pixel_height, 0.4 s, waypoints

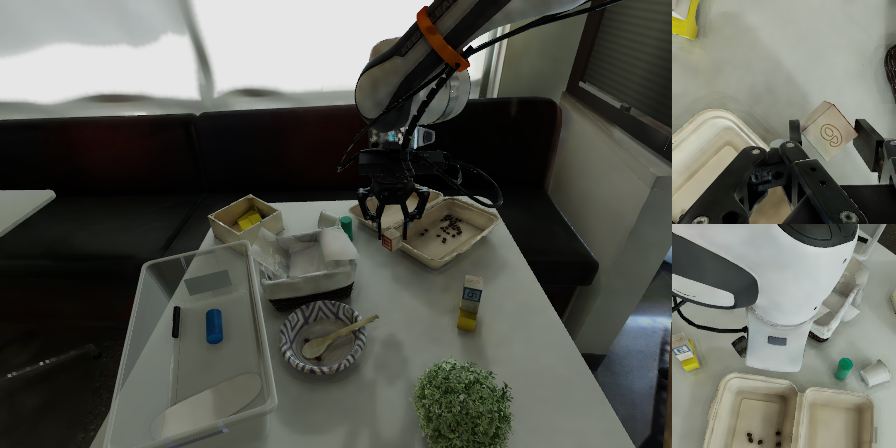R 83 437 580, -1 97 -23, -100 1 8, 41. Camera 544, -4 57 82, 100 7 0

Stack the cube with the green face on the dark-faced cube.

R453247141502445502460
